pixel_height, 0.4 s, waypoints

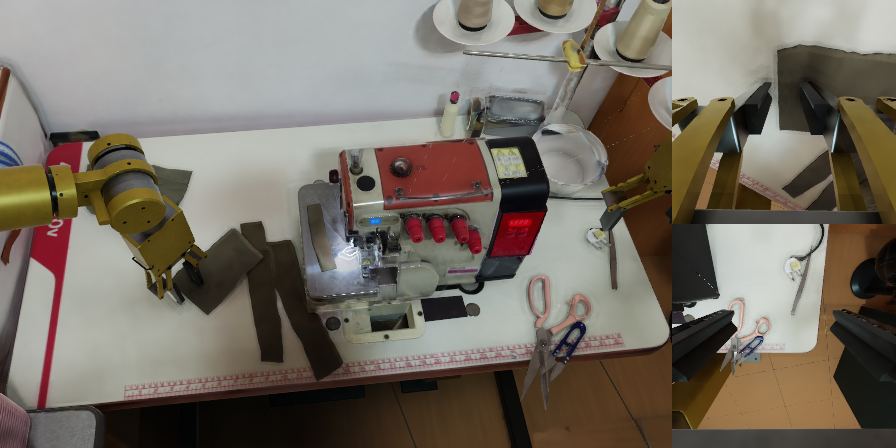R 462 814 476, 0 100 2, 99 0 11, 91. L -256 963 437, 1 100 0, 65 -1 76, 31. Camera 986, 0 86 50, 100 0 0

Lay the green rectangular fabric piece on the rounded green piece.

R636224172500500500500 L186287022500500500469
